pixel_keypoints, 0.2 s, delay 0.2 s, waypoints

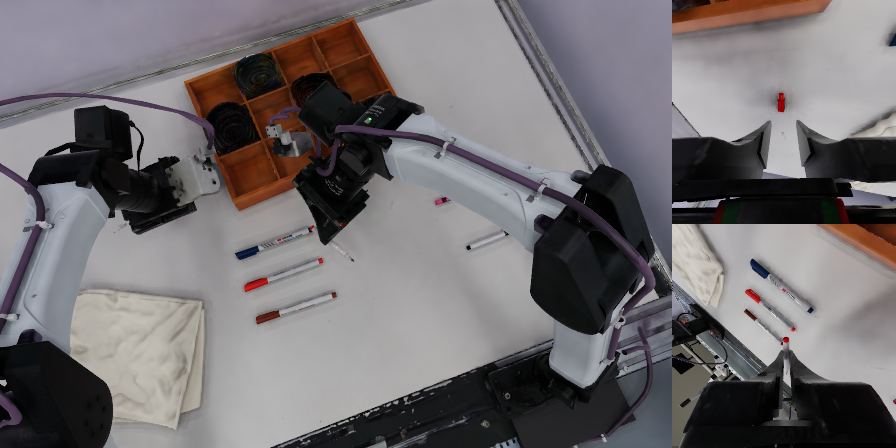R -17 14 690, -47 47 75, 55 -50 66, 8. L -300 -29 737, 14 4 99, 34 93 -9, 38. Camera 755, 0 -27 -96

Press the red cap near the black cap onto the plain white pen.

R527454505485518508492508500 L287459526336495522324444522
